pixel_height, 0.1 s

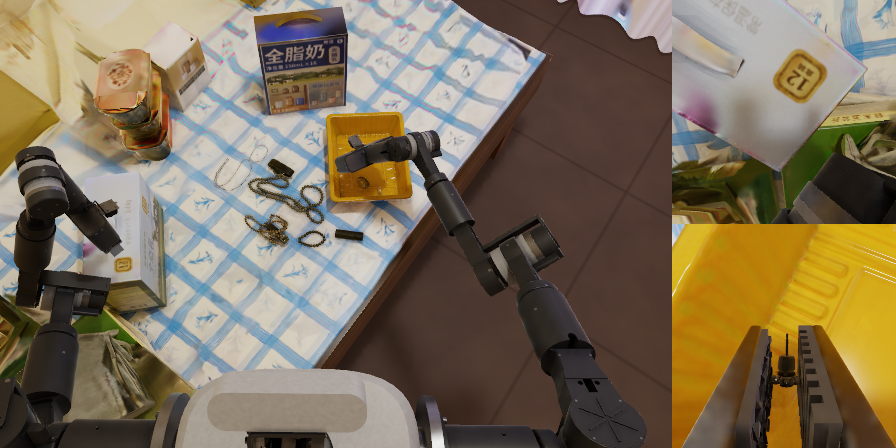R 40 1271 797, -35 83 44, 86 10 50, 9. L -467 1021 456, -1 100 0, 70 0 -71, 80. Camera 1345, 0 90 43, 100 0 0

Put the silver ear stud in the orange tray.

R357159048511494496497 L103236325500500500500
